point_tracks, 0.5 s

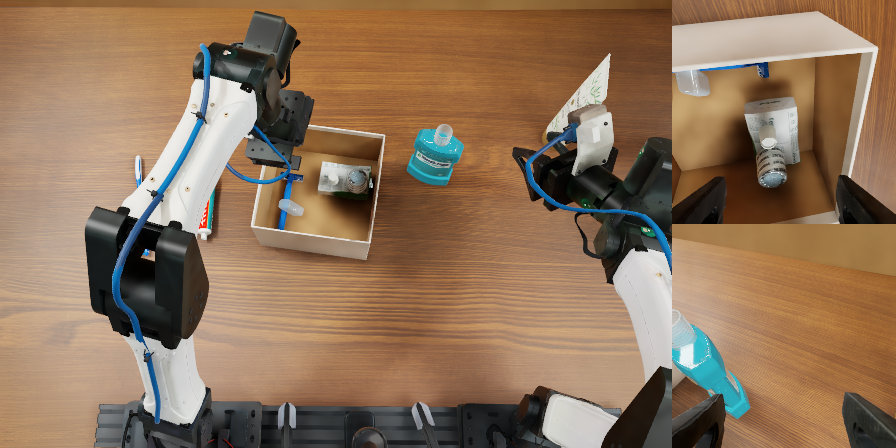R 290 -110 815, -42 -60 68, 90 -38 22, 58. L -61 -119 858, 22 19 96, 20 -97 15, 57. Camera 927, 0 -30 -95
0: (600.0, 194.4, 0.733)
1: (515.6, 156.7, 0.806)
2: (560.5, 137.7, 0.823)
10: (269.0, 115.4, 0.743)
11: (301.0, 121.4, 0.864)
12: (290.3, 169.5, 0.852)

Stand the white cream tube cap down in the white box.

0: (639.9, 150.7, 0.676)
1: (586.8, 108.0, 0.778)
2: (644.0, 119.3, 0.774)
10: (179.5, 80.2, 0.691)
11: (232.9, 81.5, 0.808)
12: (209.1, 140.0, 0.806)
